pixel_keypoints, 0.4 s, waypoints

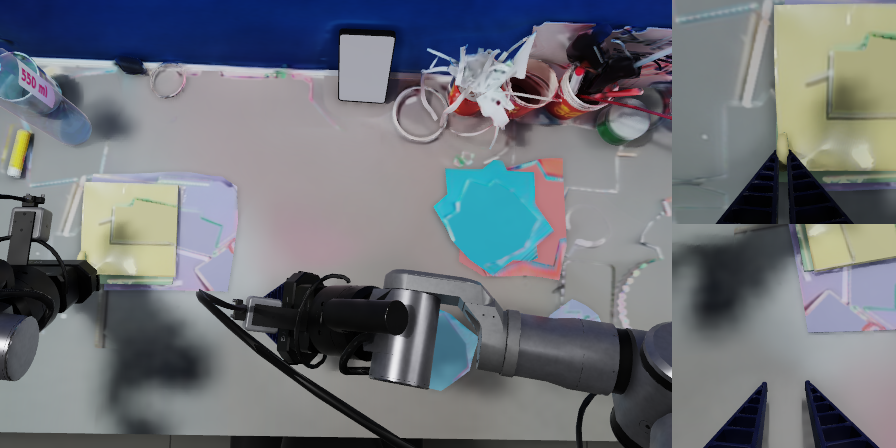R -107 132 802, -71 7 70, 9 -98 19, 35. L -389 60 817, -3 -25 97, 100 1 3, 10. Camera 852, 3 -9 -100

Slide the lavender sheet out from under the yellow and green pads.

R432603493385632501386572496 L207604500253559500239559500
